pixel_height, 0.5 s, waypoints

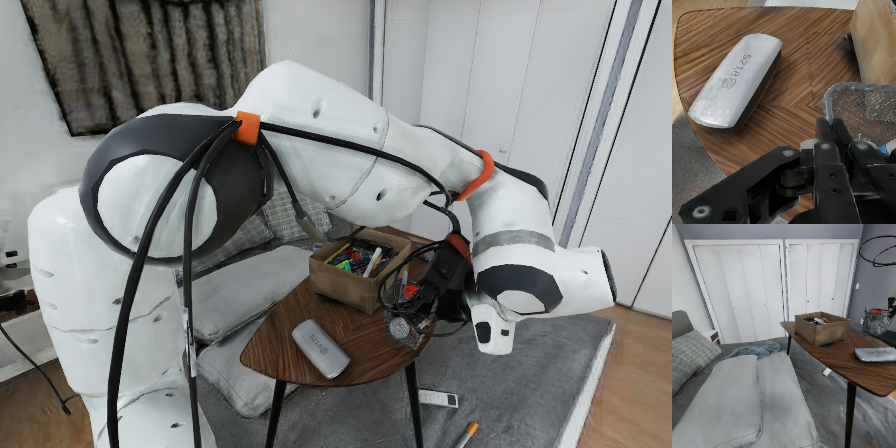R 110 451 522, -65 57 50, 54 -12 83, 5. Camera 590, -1 44 90, 100 3 0

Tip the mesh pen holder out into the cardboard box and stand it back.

R393300151492500492495
